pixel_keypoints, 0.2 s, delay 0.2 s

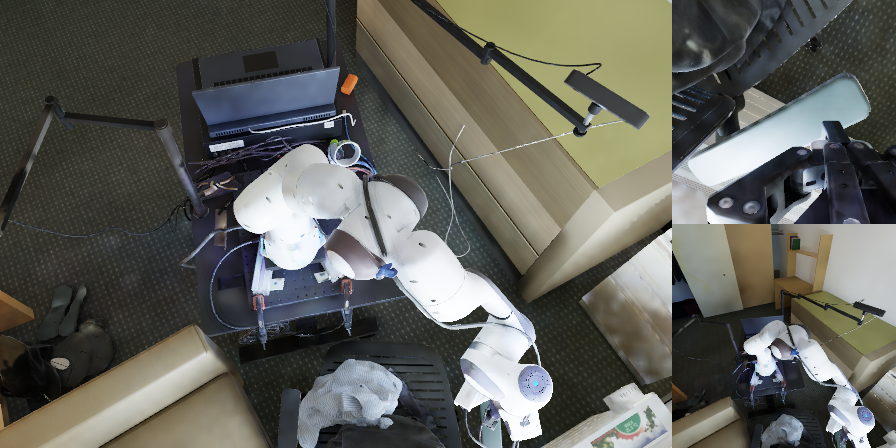R 388 457 1355, 2 44 90, 56 -75 36, 0. Camera 1473, 0 -45 -90

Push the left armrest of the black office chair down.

R668768535654782534656775532
